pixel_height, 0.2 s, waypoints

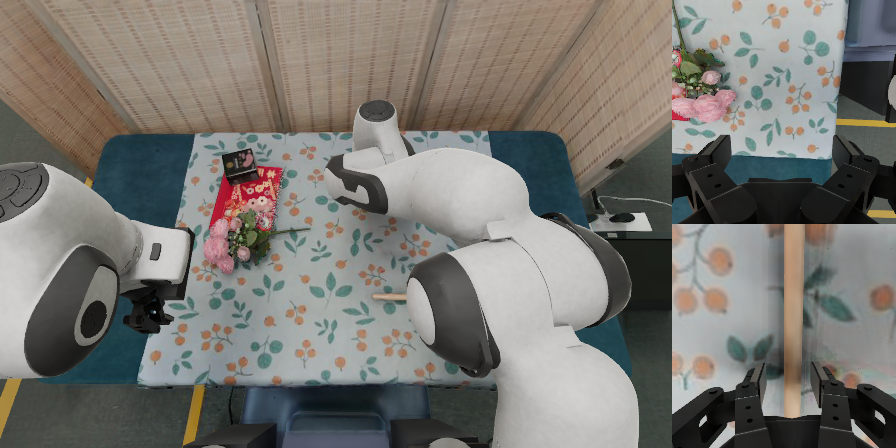R 73 851 472, 0 100 0, 13 0 -99, 38. L -278 567 133, -2 100 -1, 1 -1 -100, 85. Camera 878, -1 91 41, 100 1 0

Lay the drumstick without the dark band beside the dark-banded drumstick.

R366193031500500500501
